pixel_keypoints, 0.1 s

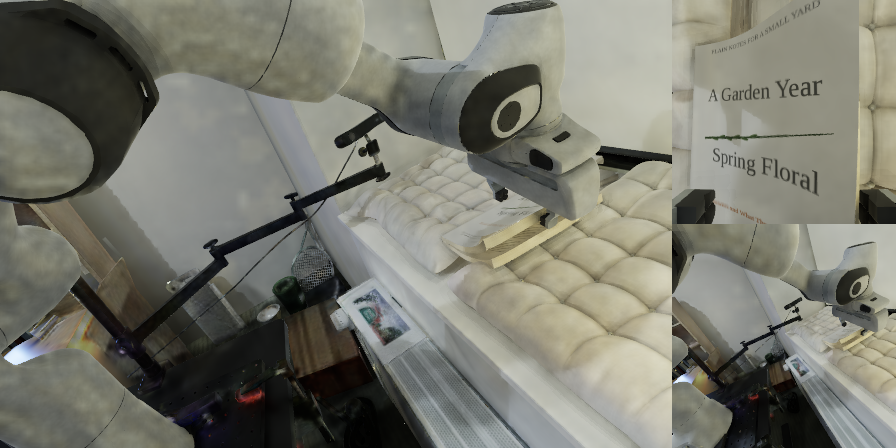R 292 -28 561, 32 73 60, 40 47 -79, 78. Camera 445, -39 -81 -43

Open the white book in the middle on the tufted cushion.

R686373502662454502713495504
